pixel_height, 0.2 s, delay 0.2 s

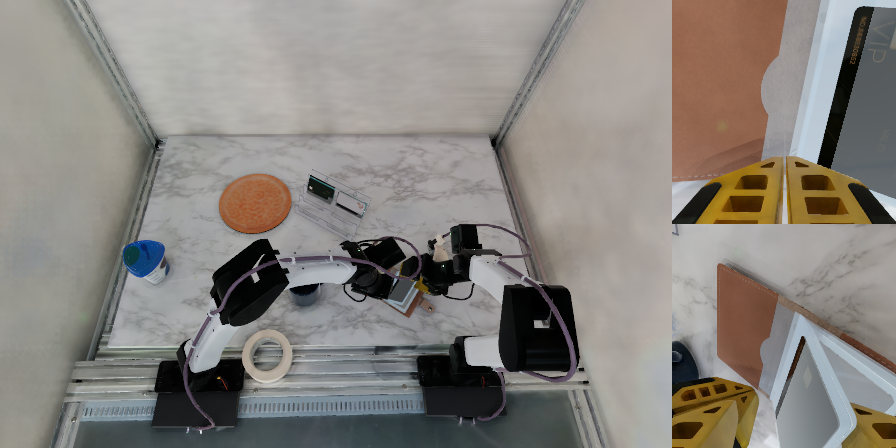R 211 923 390, -62 77 18, 73 64 -22, 49. L 136 948 364, 34 94 9, 88 -29 -38, 0. Camera 970, 2 86 51, 100 -2 0

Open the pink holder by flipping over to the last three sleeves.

R407279050501497503501 L375290059502495499500
